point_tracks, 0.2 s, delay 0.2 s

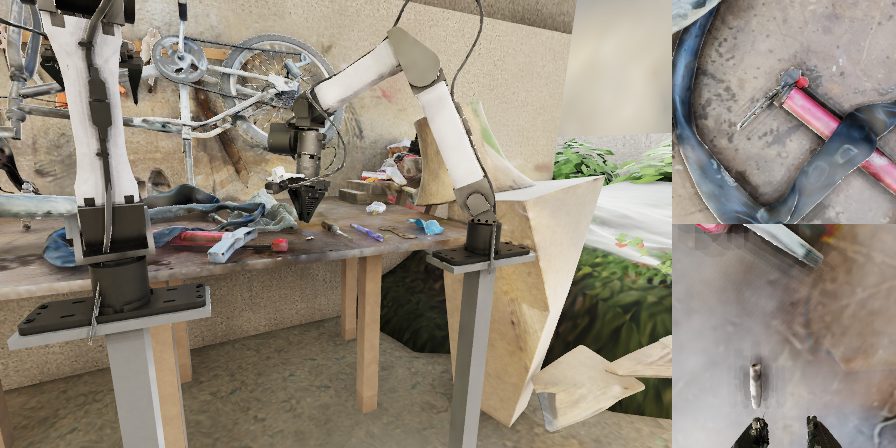R -74 -18 776, -9 99 13, -64 -16 75, 16. L -424 -233 600, -18 76 63, 92 -10 38, 94. Camera 207, 0 -98 -22
0: (308.6, 165.4, 0.760)
1: (309.2, 217.6, 0.762)
2: (300.4, 215.5, 0.789)
10: (85.3, 21.9, 0.525)
11: (140.7, 98.3, 0.622)
12: (66.8, 95.3, 0.578)

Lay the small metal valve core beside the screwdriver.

0: (312.9, 138.3, 0.747)
1: (313.5, 191.5, 0.748)
2: (304.2, 190.3, 0.776)
10: (85.2, 21.9, 0.525)
11: (140.7, 98.2, 0.622)
12: (66.8, 95.2, 0.578)
